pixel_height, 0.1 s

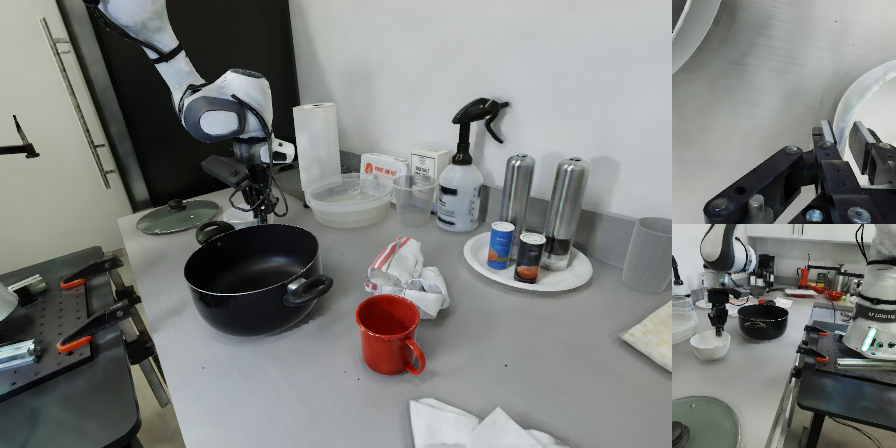R -220 341 757, -14 98 11, -72 -18 67, 18. Camera 409, -4 44 90, 100 9 0

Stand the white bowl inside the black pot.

R262221064500500499482
